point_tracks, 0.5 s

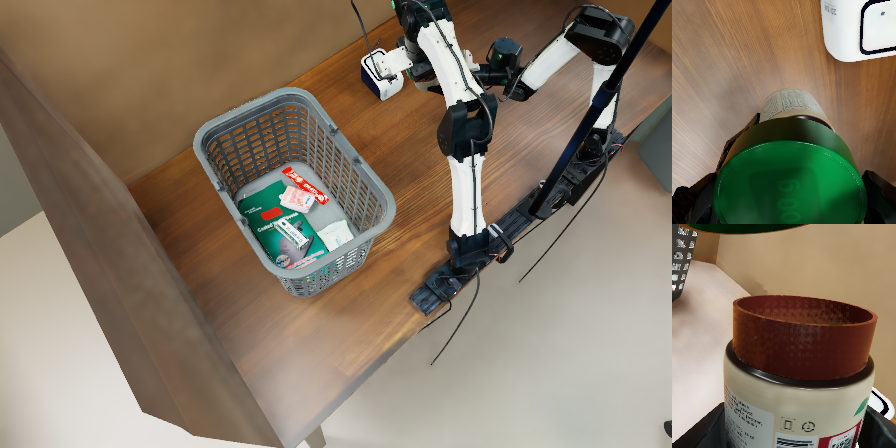R 258 -395 1374, -100 0 7, 1 -99 12, 66. L 205 -389 1269, 16 9 98, -40 -90 15, 67. Camera 1194, -1 -46 -89
0: (477.6, 75.6, 1.366)
1: (432.3, 91.9, 1.369)
2: (431.9, 61.2, 1.379)
10: (419.1, 45.6, 1.151)
11: (411.5, 51.7, 1.276)
12: (426.5, 81.9, 1.263)

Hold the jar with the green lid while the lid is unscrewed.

0: (496.4, 71.1, 1.411)
1: (453.0, 81.6, 1.413)
2: (451.5, 66.7, 1.425)
10: (427.9, 56.9, 1.141)
11: (419.2, 54.3, 1.258)
12: (426.3, 84.7, 1.262)
